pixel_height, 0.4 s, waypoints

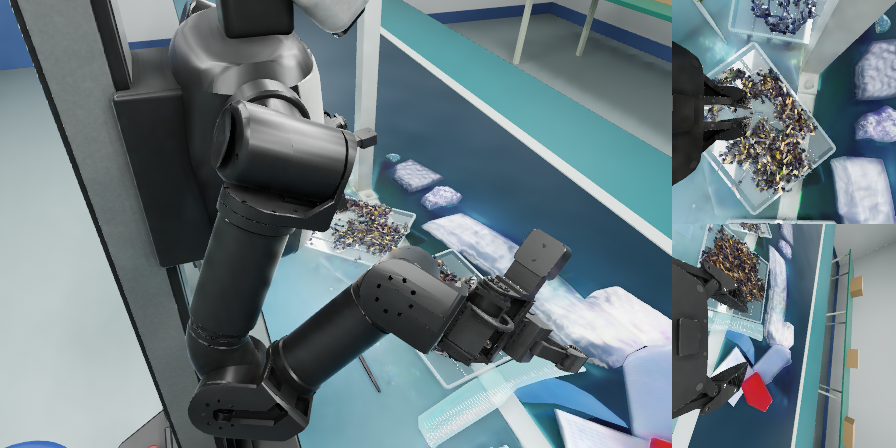R 324 587 490, 66 60 45, 57 -1 -82, 92. L 9 777 1048, 15 99 7, 45 -1 -89, 14. Camera 812, 0 61 79, 100 0 0

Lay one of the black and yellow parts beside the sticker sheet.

L339217019500500500500
